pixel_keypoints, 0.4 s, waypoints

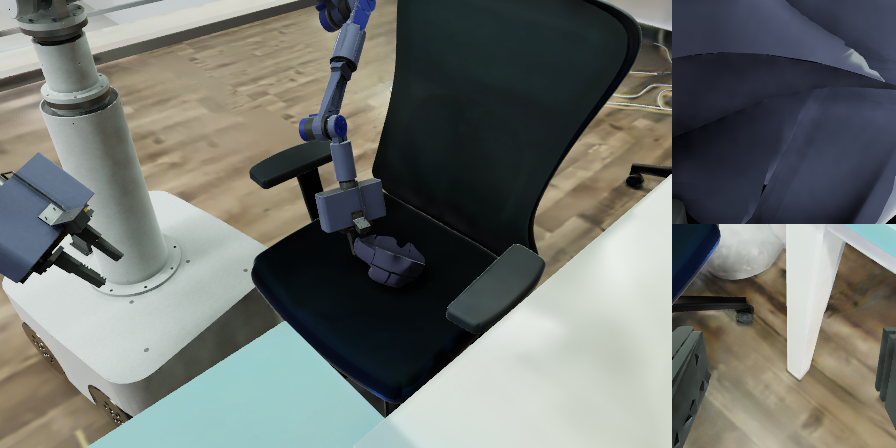R -301 54 681, 70 61 37, -15 63 -76, 41. L 53 56 1219, 18 94 30, -90 28 -33, 18. Camera 1353, 0 -77 -64

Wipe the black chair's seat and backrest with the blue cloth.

R184476500281537502257588497 L513465504519539507526535502
